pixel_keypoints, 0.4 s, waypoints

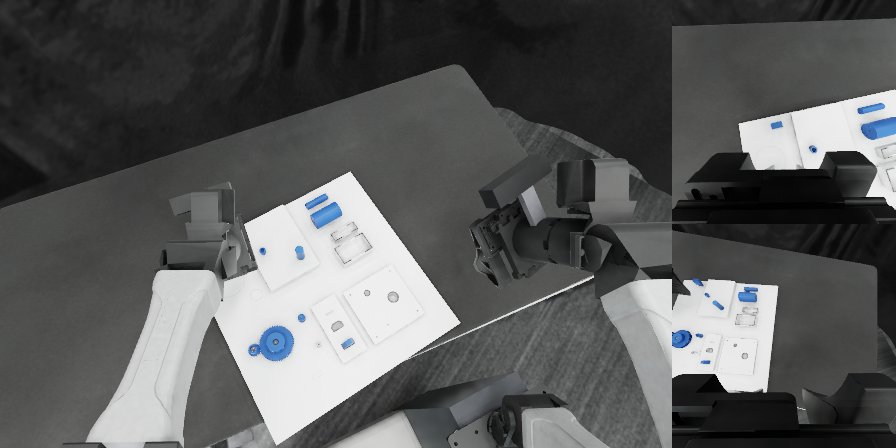R 246 51 626, -33 -5 94, 81 -53 26, 59. L -181 79 738, -15 -5 99, 94 -31 13, 34. Camera 762, 0 -42 -91

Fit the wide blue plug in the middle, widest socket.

L390544519405525516378546510
